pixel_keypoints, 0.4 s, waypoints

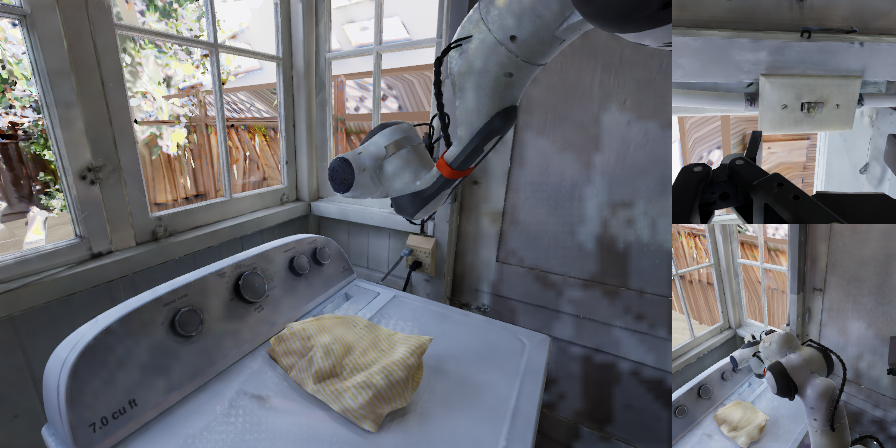R 212 -115 875, 60 -8 80, -8 98 16, 88. Camera 460, -2 -95 -30

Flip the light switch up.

R558434504581408505576464503
